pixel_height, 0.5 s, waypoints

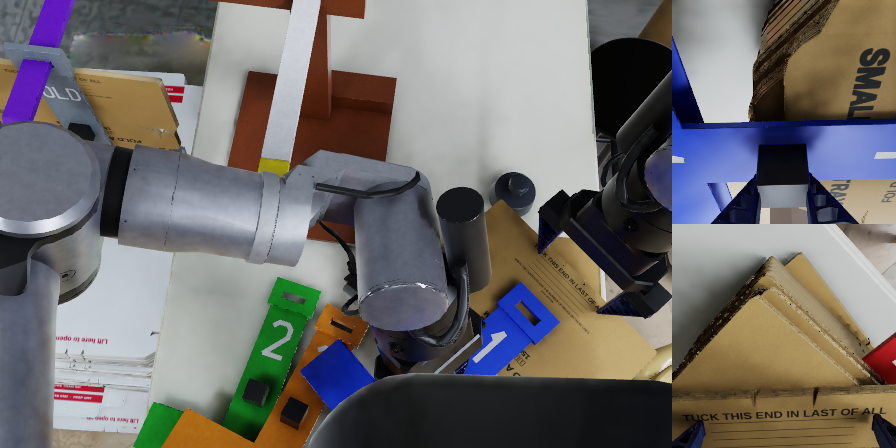R 281 758 222, -7 100 -5, 64 0 -77, 94. L 118 748 90, 23 94 -26, 77 -1 64, 26. Camera 891, 0 93 36, 100 0 0

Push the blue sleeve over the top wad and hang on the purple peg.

R584267128500500500501 L453386144499499500483
